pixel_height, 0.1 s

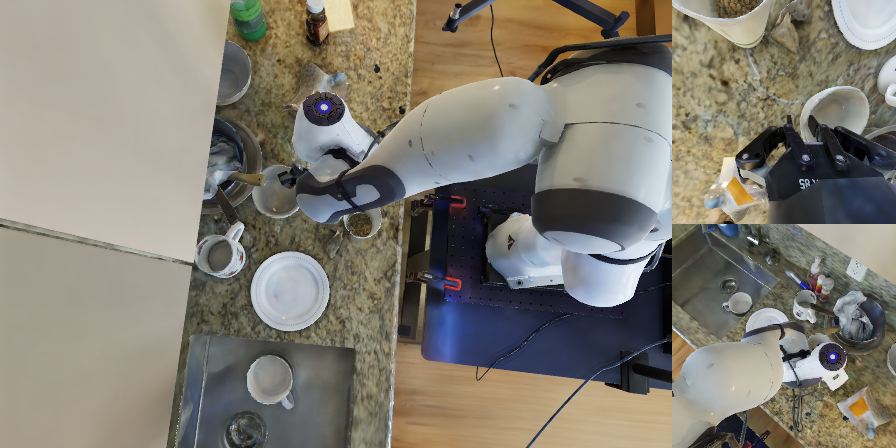R -74 956 261, -16 98 -9, -89 -19 -42, 34. Camera 1181, 0 99 16, 100 0 0

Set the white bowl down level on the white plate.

R302183217500502503501
